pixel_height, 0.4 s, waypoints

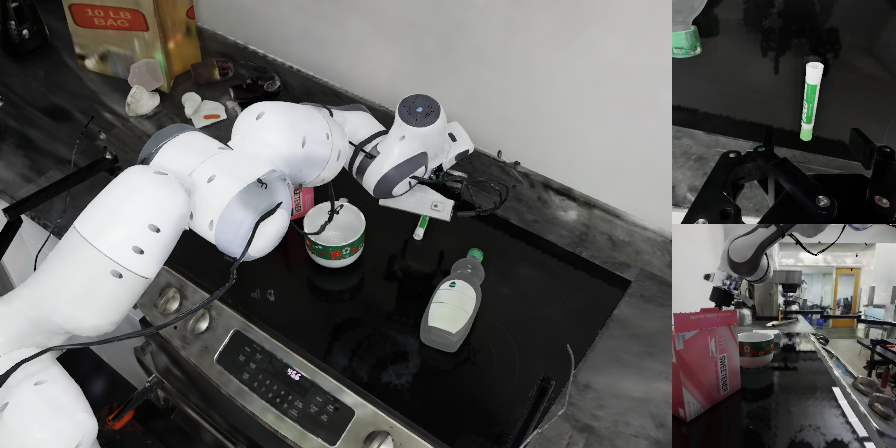R 172 1053 1069, 15 93 34, -93 1 36, 78. Camera 1126, -1 72 69, 100 2 0

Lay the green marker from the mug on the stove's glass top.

R425190114496501503510
